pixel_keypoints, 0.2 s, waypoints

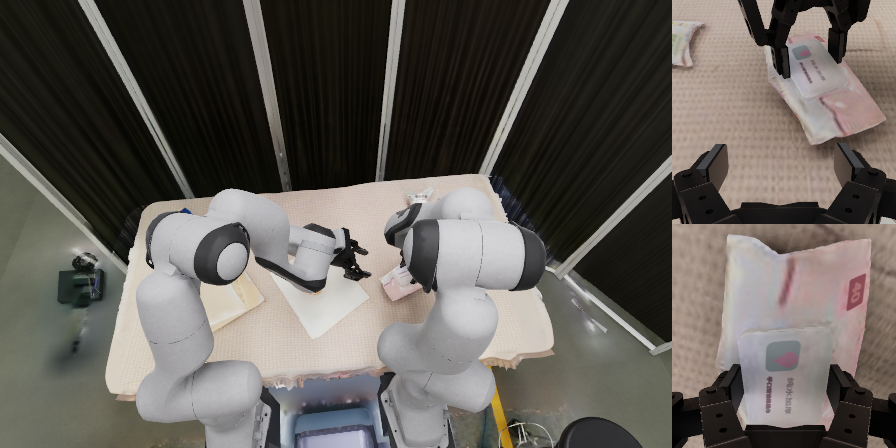R 240 160 1267, -19 64 74, 43 74 -52, 55. L 99 130 1260, 79 29 54, 8 82 -56, 73. Camera 1203, -3 -56 -83

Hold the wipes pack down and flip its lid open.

R577534506562558500566571516 L507547509538581508533540512
